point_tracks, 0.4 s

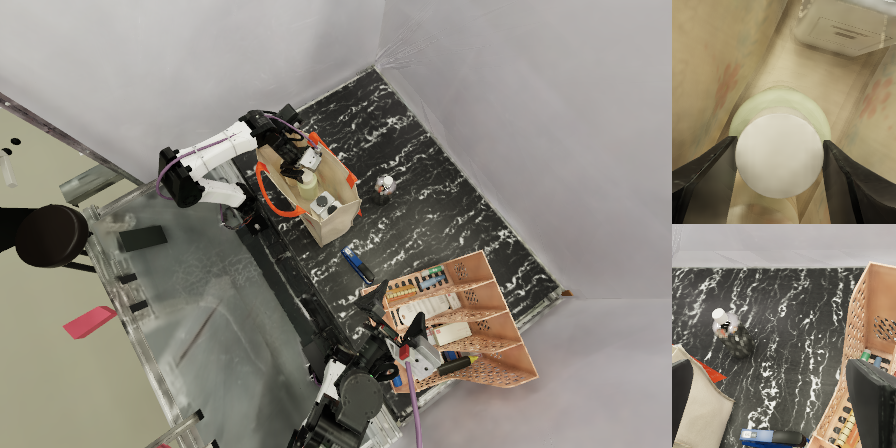R 132 151 567, 64 -71 29, 73 68 7, 91. L -97 -160 957, 59 53 61, -49 83 -25, 47. Camera 1044, 0 -25 -97
0: (366.2, 354.3, 0.532)
1: (383.7, 282.8, 0.563)
2: (424.7, 321.2, 0.570)
10: (280.2, 149.7, 0.885)
11: (300.8, 183.2, 0.949)
12: (311.5, 166.9, 0.966)

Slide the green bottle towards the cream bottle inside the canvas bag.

10: (280.2, 148.9, 0.886)
11: (300.4, 183.3, 0.950)
12: (312.4, 164.2, 0.969)
